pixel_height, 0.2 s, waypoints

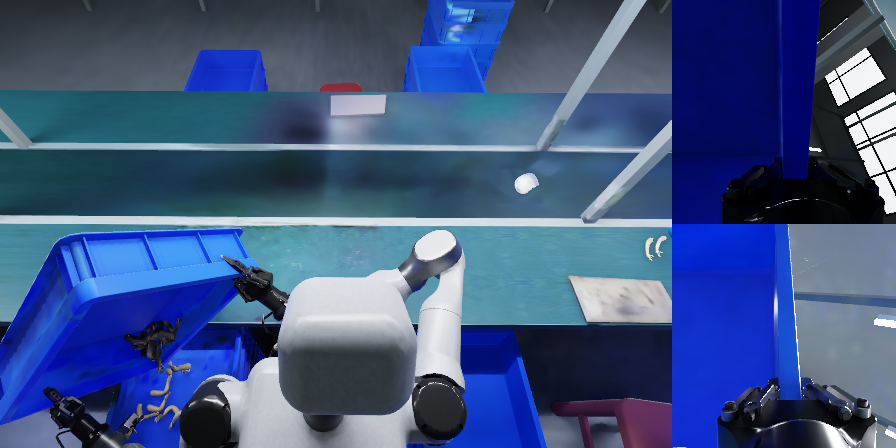R -254 717 393, -73 -57 38, 67 -70 23, 17. L -732 971 173, -70 -47 54, -66 71 -24, 16. Camera 1165, 0 82 57, 100 0 0

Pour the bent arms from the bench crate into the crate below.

R223266446506498502483 L039390195506499503484
